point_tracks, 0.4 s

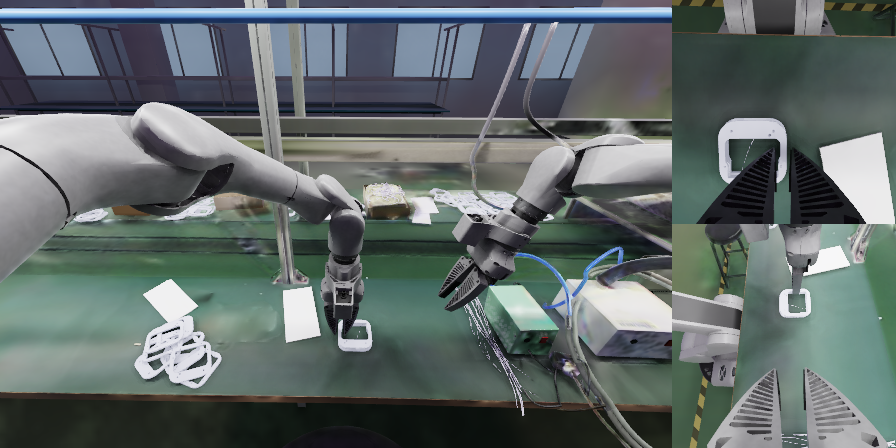R 259 174 627, -41 79 46, -1 -50 86, 32. L 10 277 717, -3 85 52, -100 -4 0, 17. Base. Camera 627, 0 -86 -51
0: (481.9, 261.4, 0.573)
1: (452.3, 307.8, 0.605)
2: (444.0, 291.0, 0.650)
10: (342.0, 296.2, 0.655)
11: (332.9, 328.4, 0.717)
12: (347.0, 328.9, 0.717)
base: (0.000, 0.000, 0.000)

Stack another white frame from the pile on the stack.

0: (481.9, 261.3, 0.573)
1: (452.4, 307.9, 0.604)
2: (444.0, 290.9, 0.650)
10: (339.8, 291.8, 0.639)
11: (329.4, 325.2, 0.701)
12: (346.5, 326.1, 0.701)
